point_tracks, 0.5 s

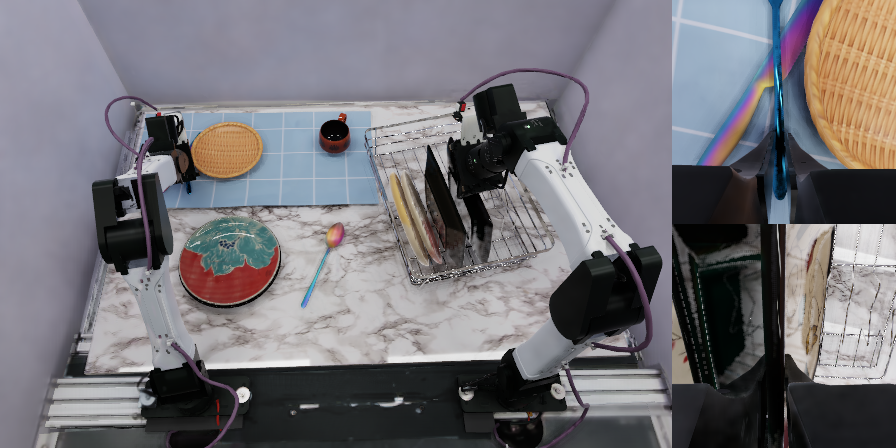R 250 -68 916, -16 8 98, 97 -19 17, 10. L -373 -127 1153, -17 -19 97, 97 -22 12, 8. Camera 953, 1 -50 -86
0: (493.1, 178.4, 0.798)
1: (456.0, 190.7, 0.913)
2: (470.0, 187.9, 0.919)
10: (177.7, 177.4, 1.037)
11: (191.3, 171.4, 1.155)
12: (179.9, 173.8, 1.151)

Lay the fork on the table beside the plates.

0: (528.8, 175.3, 0.741)
1: (476.3, 180.2, 0.850)
2: (485.3, 179.2, 0.857)
10: (174.2, 174.6, 1.005)
11: (187.0, 171.0, 1.123)
12: (178.6, 172.7, 1.121)
